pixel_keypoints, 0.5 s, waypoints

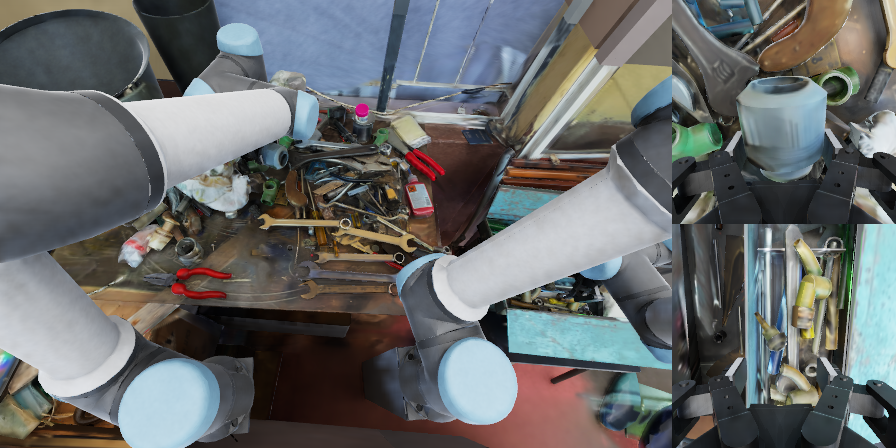R 607 156 763, -3 48 88, -7 87 -48, 60. L -186 -195 769, -3 48 88, -49 76 -44, 60. Camera 706, 3 -48 -88

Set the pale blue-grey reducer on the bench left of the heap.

R762565499721568497729607502 L424330473428393489437379466
